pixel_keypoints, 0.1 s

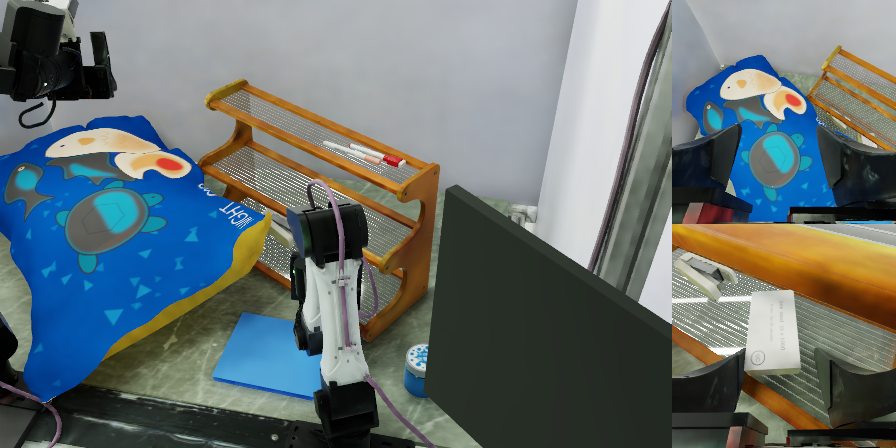R -8 108 1464, 17 -44 88, 98 11 -14, 78. L -410 -231 1234, 10 -34 94, 99 1 -10, 87. Camera 1030, 0 -79 -61

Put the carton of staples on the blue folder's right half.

R484635501472581501519589501 L217308500282288500216289500
